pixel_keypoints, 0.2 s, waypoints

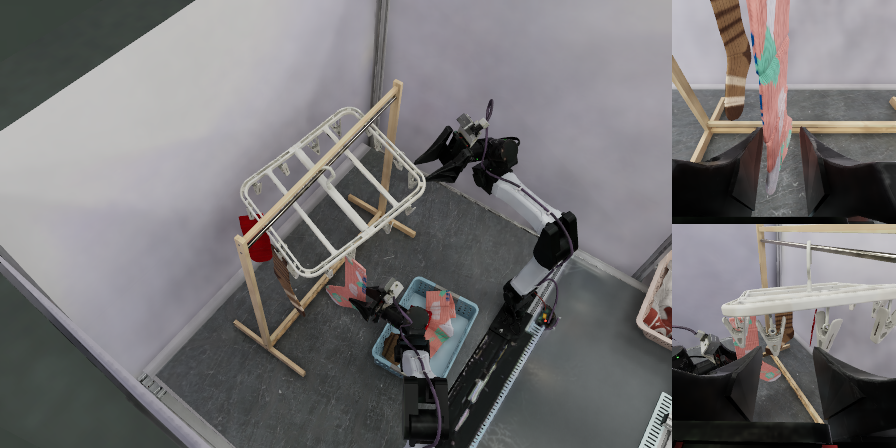R 226 -141 1396, -89 19 -42, -40 -76 51, 54. L 59 189 1493, -80 -54 26, 60 -67 44, 37. Camera 1563, 0 -56 -83

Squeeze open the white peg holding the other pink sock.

R640423492609450494594414497 L558640504526593503517609508
